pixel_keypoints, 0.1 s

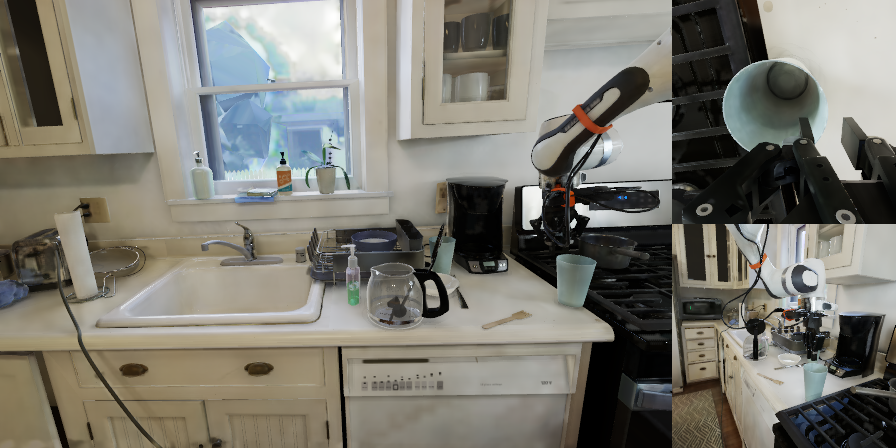R 607 69 890, 16 96 21, -96 10 24, 29. Camera 453, -4 -97 -23

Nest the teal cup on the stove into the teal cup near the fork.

R735453493743518493726520491
